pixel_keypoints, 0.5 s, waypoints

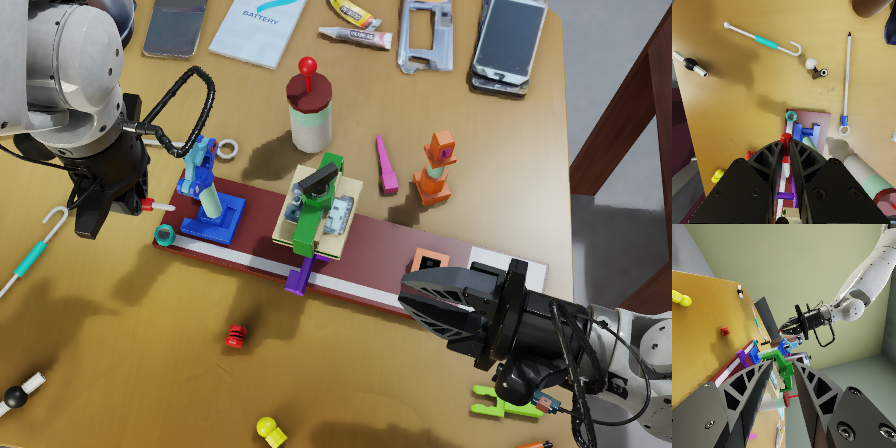R 75 59 684, -94 -28 19, 6 -69 -72, 25. L -211 -23 760, 2 40 92, 18 -90 39, 12. Camera 834, 0 -41 -91

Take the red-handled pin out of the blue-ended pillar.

R659601482533582498540508501 L282493581314545566310569573
